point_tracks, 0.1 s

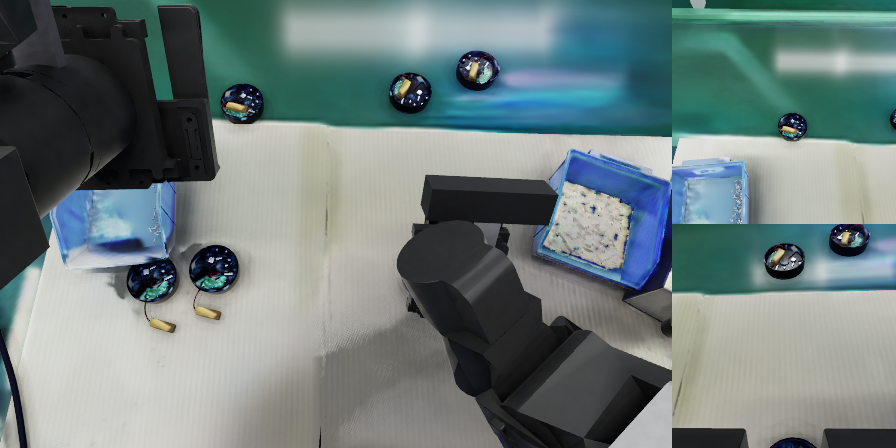R 100 40 500, -2 -50 87, 100 4 5, 7. L -139 -66 354, -2 -47 88, 100 -2 1, 74. Camera 537, 0 -35 -94
0: (457.1, 341.6, 0.396)
1: (416.6, 261.1, 0.499)
2: (441.6, 262.1, 0.500)
10: (79.2, 206.1, 0.248)
11: (215.2, 136.4, 0.355)
12: (91.7, 138.6, 0.354)

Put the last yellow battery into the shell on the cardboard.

0: (452.4, 341.7, 0.406)
1: (418.0, 266.0, 0.512)
2: (436.1, 266.4, 0.512)
10: (79.3, 206.1, 0.248)
11: (215.2, 136.6, 0.355)
12: (91.7, 138.8, 0.354)
